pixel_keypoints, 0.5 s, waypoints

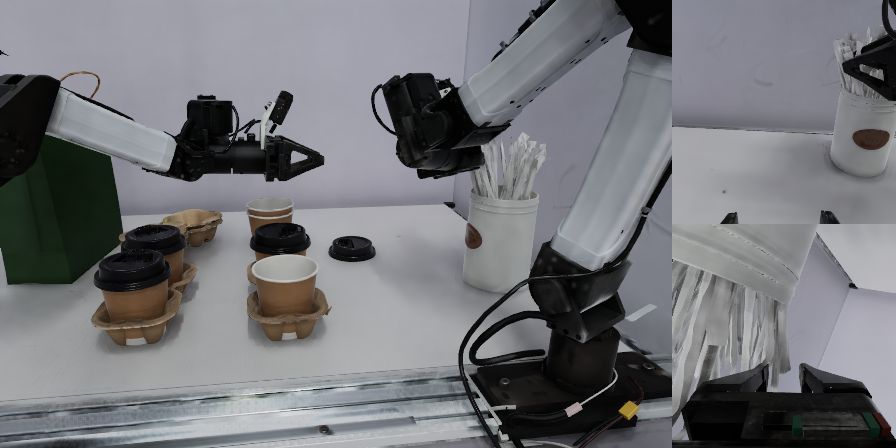R 215 -114 774, 58 -7 81, -80 16 58, 26. L -37 -116 829, 98 -2 21, 21 30 -93, 36. Camera 339, 0 -95 -31

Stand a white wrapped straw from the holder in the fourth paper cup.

R600392505645392502616403506 L410400500482406503477398497
